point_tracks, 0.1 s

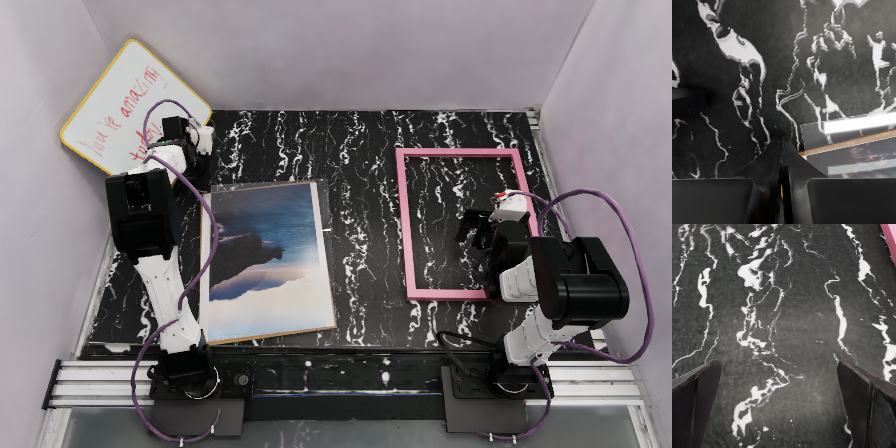R 350 -6 1056, 8 -66 75, 99 10 -2, 87. L -341 -97 1151, 5 4 100, 99 11 -6, 0. Camera 957, 0 -51 -86
0: (492.0, 257.5, 0.967)
1: (460.3, 219.2, 1.057)
2: (505.2, 223.7, 1.055)
10: (187.1, 180.4, 1.031)
11: (208.8, 187.3, 1.150)
12: (201.3, 186.5, 1.151)

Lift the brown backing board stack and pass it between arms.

0: (492.0, 257.5, 0.967)
1: (460.3, 219.2, 1.057)
2: (505.2, 223.6, 1.055)
10: (186.5, 180.7, 1.027)
11: (208.0, 188.2, 1.146)
12: (200.4, 187.6, 1.147)
